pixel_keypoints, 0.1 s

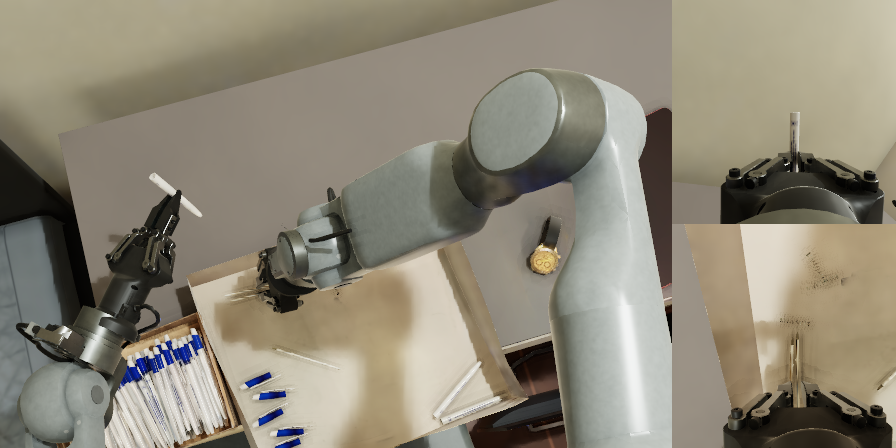R -113 100 1254, -35 23 91, 27 95 -13, 13. L -207 -35 1073, 37 -88 29, 81 16 -56, 9. Camera 1248, 0 -26 -96

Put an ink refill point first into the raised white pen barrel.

R449581503422584503428619502 L299585500346461502334458498
